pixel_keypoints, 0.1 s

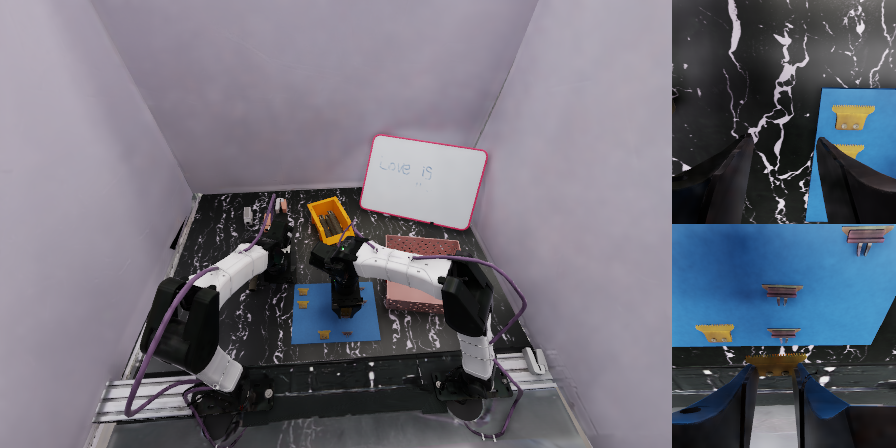R 28 249 771, 0 64 77, 100 -5 4, 25. L -167 181 849, -4 36 93, 100 -4 6, 45. Camera 826, 1 -64 -76

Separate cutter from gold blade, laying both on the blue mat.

R497605517494632517501632515 L430568505450572509426572511
